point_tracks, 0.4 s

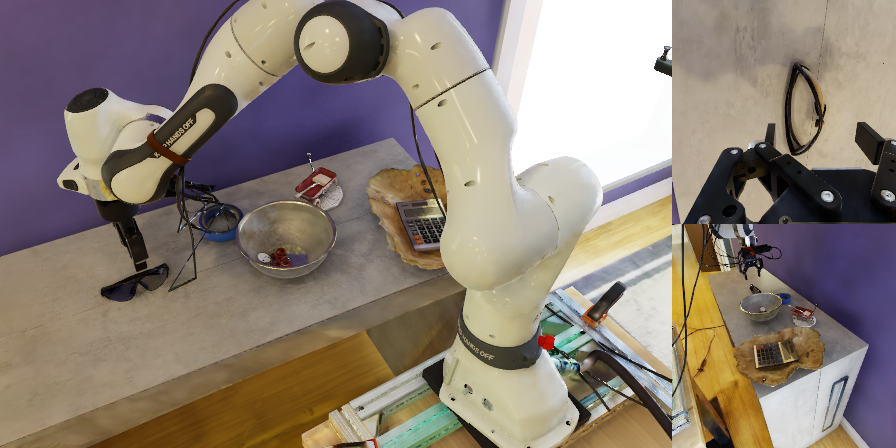R -381 57 1317, 2 73 68, 52 58 -63, 79. Camera 1032, 0 -73 -68
0: (119.6, 206.8, 1.235)
1: (125.5, 239.0, 1.348)
2: (142.9, 270.7, 1.286)

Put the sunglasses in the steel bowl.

0: (121.7, 225.7, 1.267)
1: (126.3, 255.5, 1.379)
2: (143.1, 287.5, 1.317)
